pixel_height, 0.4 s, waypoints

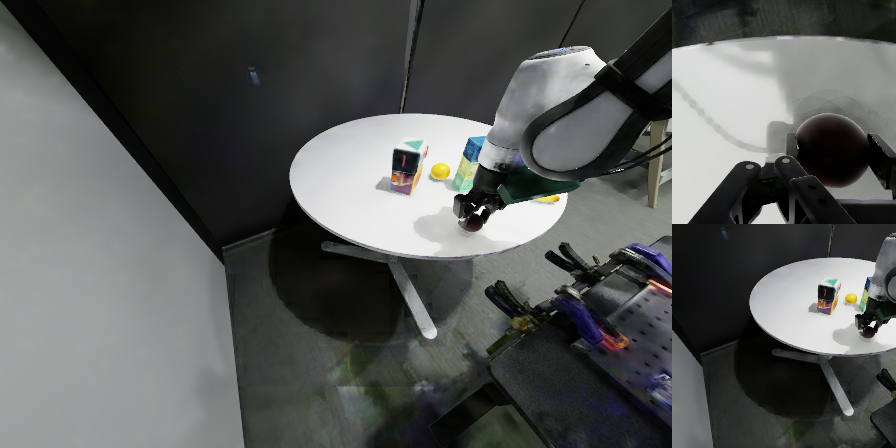R 322 416 386, 2 100 -2, -98 2 -18, 54. Camera 455, -6 71 70, 100 8 0

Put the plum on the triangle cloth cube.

R470168168501501502460
